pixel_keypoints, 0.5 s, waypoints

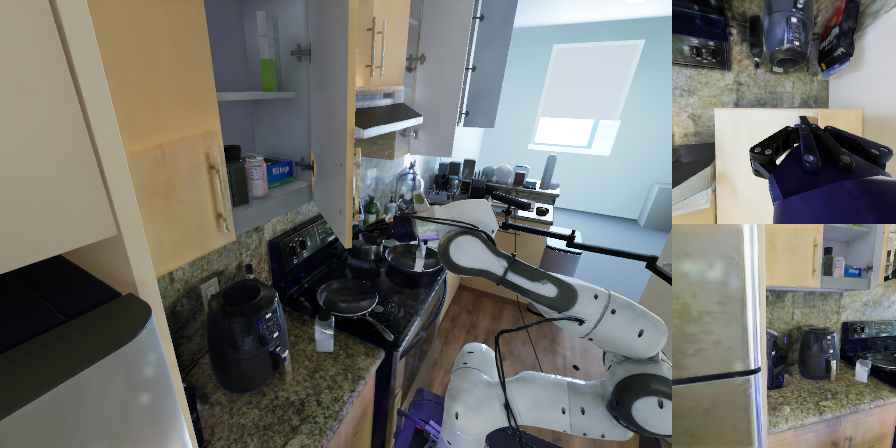R 52 32 875, -91 17 37, -29 38 -88, 0. Camera 986, 0 -92 -40

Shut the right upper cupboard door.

R530509471490516479488519488
